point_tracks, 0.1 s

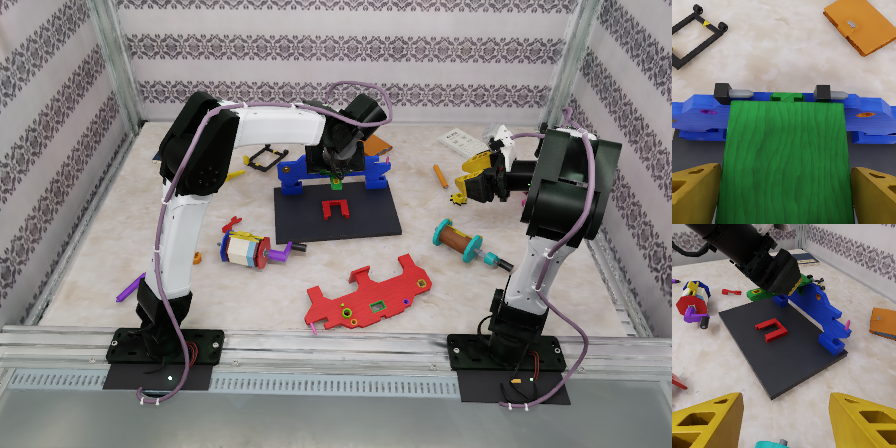R 247 -94 1017, -86 -7 51, 44 -62 65, 44. L -5 -134 1140, -7 5 100, 99 -8 8, 66. Camera 820, 0 -73 -69
0: (529.6, 176.7, 0.956)
1: (459.6, 184.7, 0.996)
2: (469.1, 166.0, 1.038)
10: (338.1, 151.8, 1.020)
11: (353.6, 160.6, 1.143)
12: (314.1, 163.3, 1.137)

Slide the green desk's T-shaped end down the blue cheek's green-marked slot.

0: (529.6, 176.6, 0.955)
1: (459.6, 184.6, 0.996)
2: (469.1, 166.0, 1.038)
10: (337.6, 161.2, 1.029)
11: (343.3, 170.0, 1.151)
12: (322.7, 171.1, 1.147)
